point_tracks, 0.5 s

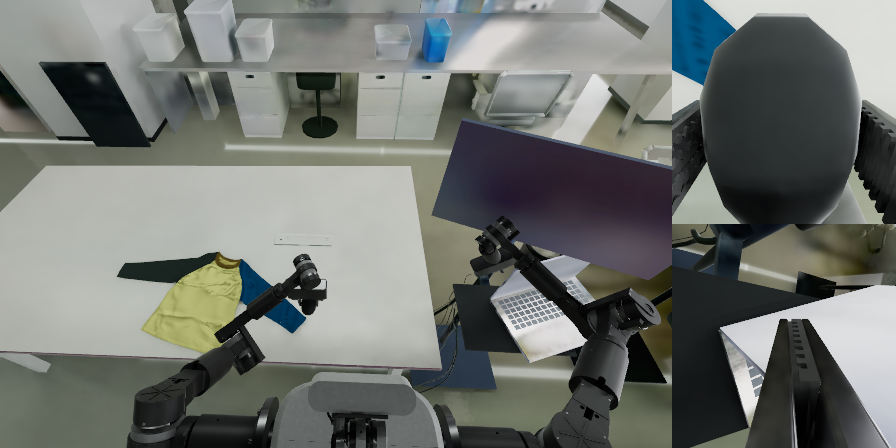R 590 162 1165, 55 37 75, 81 -43 -39, 0. L -104 301 1251, 1 64 76, 100 2 -3, 60. Camera 1336, -1 -64 -77
0: (494.7, 259.8, 1.075)
1: (498.1, 270.4, 1.169)
2: (503.7, 268.2, 1.162)
10: (306.3, 286.8, 1.160)
11: (319.2, 302.6, 1.250)
12: (298.5, 302.0, 1.253)

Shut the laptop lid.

0: (485.5, 257.6, 1.097)
1: (501.3, 265.7, 1.169)
2: (506.4, 263.0, 1.157)
10: (307.0, 287.0, 1.159)
11: (319.2, 302.7, 1.250)
12: (299.9, 302.0, 1.253)
